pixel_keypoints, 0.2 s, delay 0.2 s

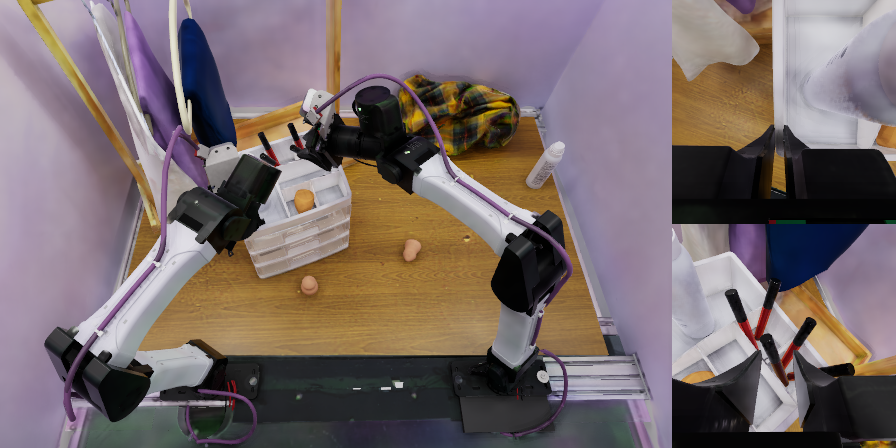R -64 -157 850, -89 -18 41, 29 -93 22, 33. L -190 -12 830, -27 -22 94, 92 -33 19, 8. Camera 958, 0 -50 -87

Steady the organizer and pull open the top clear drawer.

R542401439479412448489371452 L407513500408489499398494501
